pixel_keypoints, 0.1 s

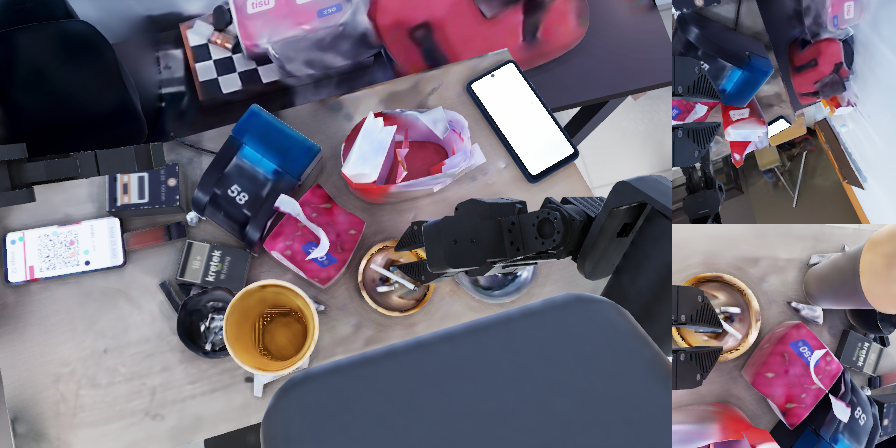R 92 40 819, -51 19 84, -13 -98 14, 16. L -197 -71 696, 82 -18 54, 56 6 -83, 20. Camera 862, 0 -23 -97

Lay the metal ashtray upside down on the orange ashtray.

R658541488596563502590515491 L193424500321399497307400503
